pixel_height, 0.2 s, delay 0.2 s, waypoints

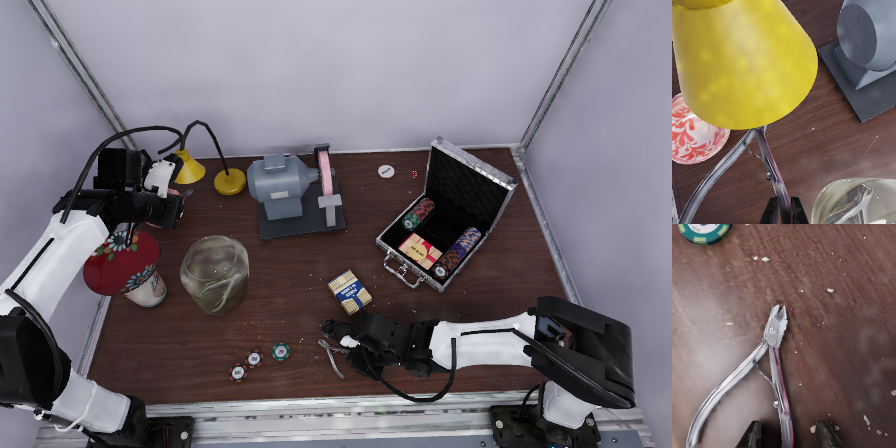R 19 868 244, -50 84 21, 39 0 92, 35. L -359 678 504, 15 80 58, 95 5 -31, 9. Camera 882, -2 83 56, 100 2 0

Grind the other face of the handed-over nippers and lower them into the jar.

R352353010500500499501 L177208202499500500491
